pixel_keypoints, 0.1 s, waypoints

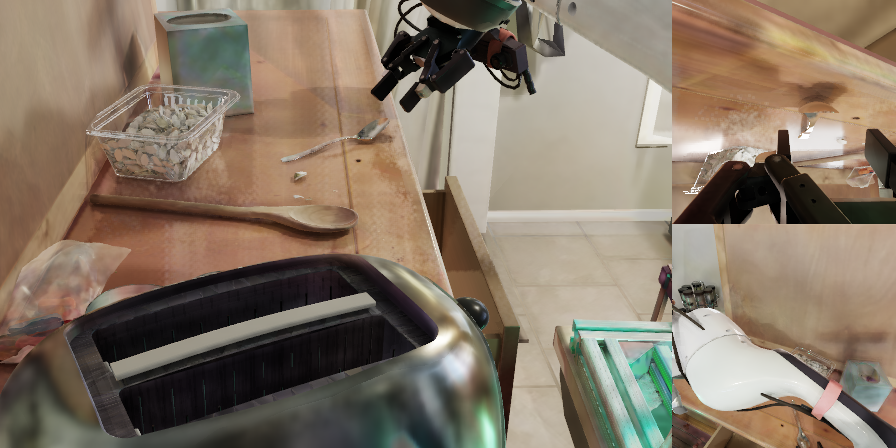R 79 -171 1127, -64 76 -11, 57 37 -74, 54. Camera 702, 0 -89 -45

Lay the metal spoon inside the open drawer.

R614214500543304500575324503
